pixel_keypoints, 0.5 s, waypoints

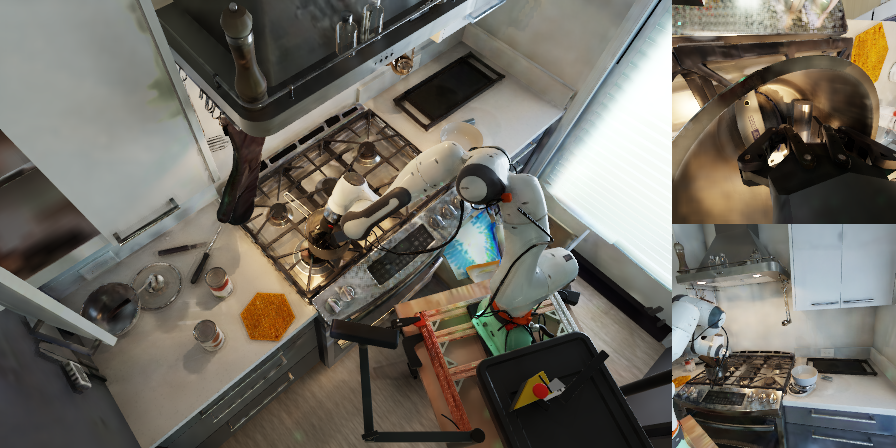R -62 77 1617, -35 63 69, -78 21 -59, 39. Camera 1517, 0 -49 -87

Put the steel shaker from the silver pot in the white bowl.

R495497495486528488483530503
